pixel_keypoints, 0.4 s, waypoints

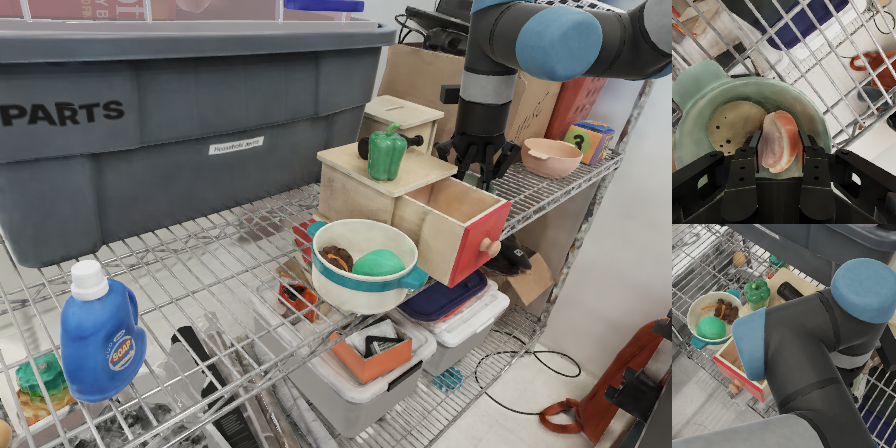R 222 -55 727, 0 86 52, 100 -3 6, 30. Camera 346, 9 -85 -51

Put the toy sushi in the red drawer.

R656289438633406440646406439
